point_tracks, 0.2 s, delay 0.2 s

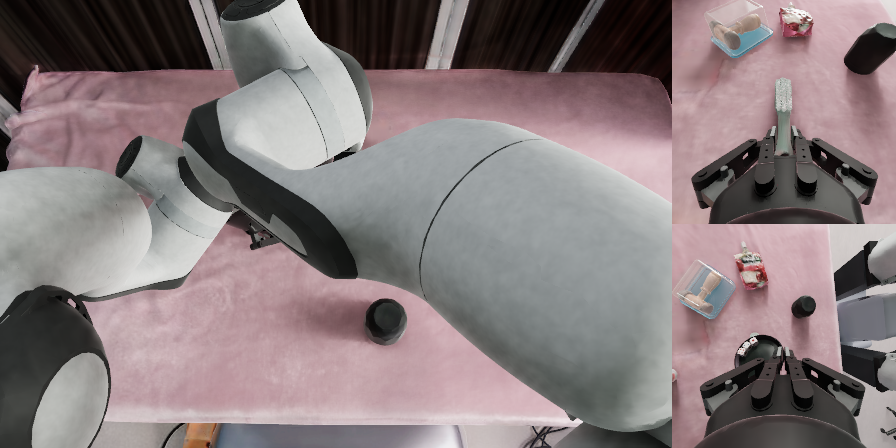R -21 -19 716, 17 58 80, -16 81 -56, 4. L -95 5 911, 59 30 75, 3 92 -39, 22. Camera 862, -2 -39 -92
0: (303.9, 155.2, 0.620)
1: (323.3, 204.7, 0.723)
2: (320.5, 217.6, 0.709)
10: (239.1, 206.1, 0.821)
11: (285.8, 237.2, 0.902)
12: (286.0, 216.7, 0.919)

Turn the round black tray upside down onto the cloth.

0: (303.8, 155.7, 0.619)
1: (323.2, 206.4, 0.720)
2: (320.9, 217.0, 0.709)
10: (239.5, 207.1, 0.821)
11: (286.1, 243.5, 0.898)
12: (286.4, 212.3, 0.924)
